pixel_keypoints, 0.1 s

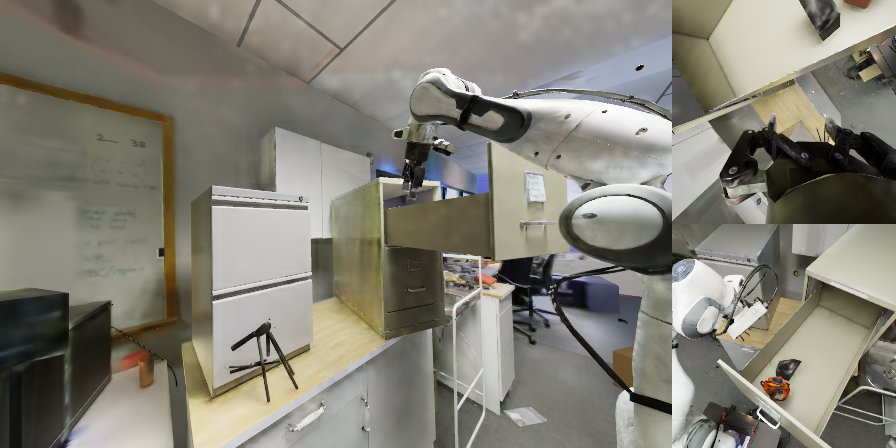R 252 -95 711, -6 89 45, -5 44 -89, 82. Camera 540, -3 -100 2

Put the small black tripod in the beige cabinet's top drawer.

R561431503547477481555489487
